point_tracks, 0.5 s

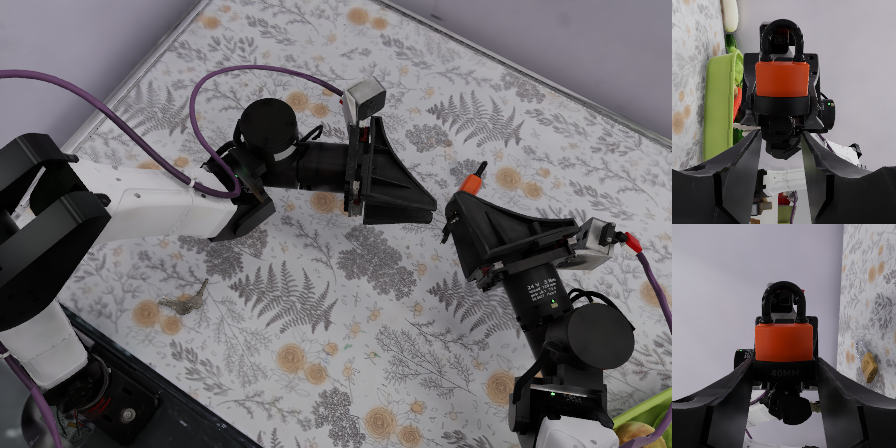R 145 -17 603, -30 -90 32, 0 34 94, 48. L 99 -22 606, 100 9 -4, 0 -36 -93, 34. Camera 762, 0 -34 -94
0: (508.7, 310.8, 0.565)
1: (472.4, 197.3, 0.571)
2: (458.9, 219.3, 0.635)
10: (317.8, 195.1, 0.611)
11: (427.8, 194.9, 0.581)
12: (420.4, 213.7, 0.632)

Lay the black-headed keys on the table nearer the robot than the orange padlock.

0: (507.1, 310.7, 0.567)
1: (466.3, 205.4, 0.595)
2: (461.7, 213.2, 0.617)
10: (319.5, 194.1, 0.612)
11: (429.4, 191.9, 0.582)
12: (422.1, 210.7, 0.633)
